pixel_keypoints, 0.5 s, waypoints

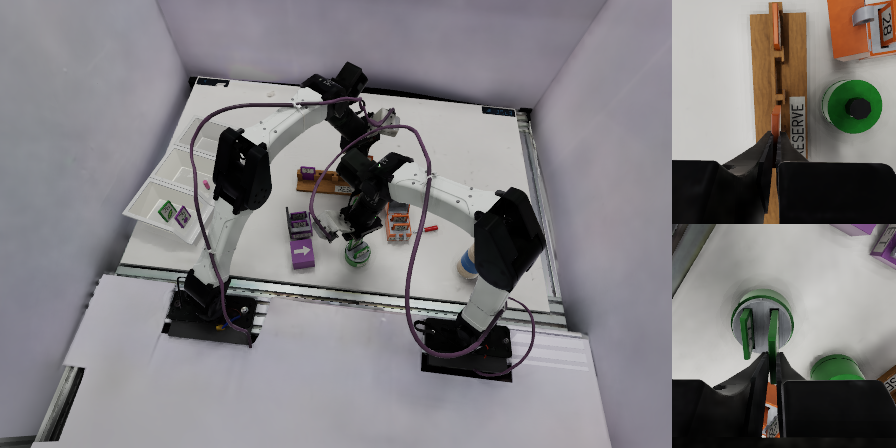R 50 30 884, -36 61 71, -56 -75 36, 5. L 76 -179 945, 63 42 65, -12 88 -45, 6. Camera 891, 2 -47 -88

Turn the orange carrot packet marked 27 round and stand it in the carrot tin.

R541472506522523507518515504 L500358499530401499530394496
